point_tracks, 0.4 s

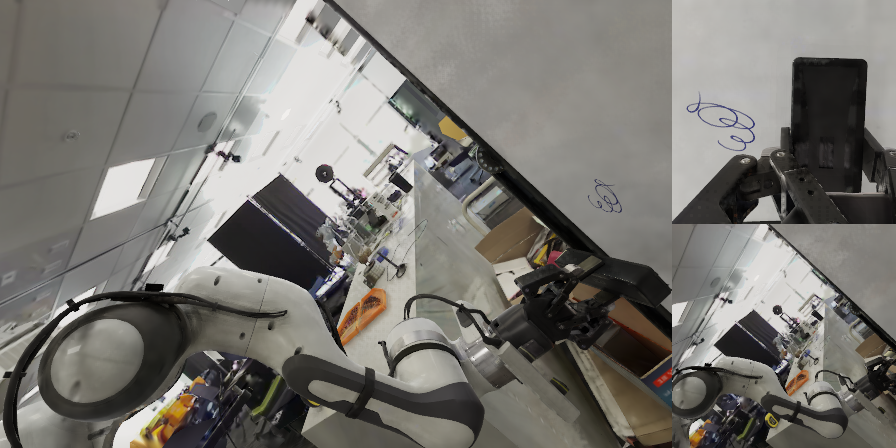R 377 74 414, 67 -68 -29, 72 69 8, 49. Camera 383, -75 -65 -7
0: (531.3, 326.5, 0.449)
1: (589.2, 260.3, 0.412)
2: (621.4, 293.3, 0.417)

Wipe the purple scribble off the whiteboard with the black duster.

0: (528.2, 313.9, 0.461)
1: (589.4, 255.2, 0.427)
2: (603.1, 267.9, 0.429)
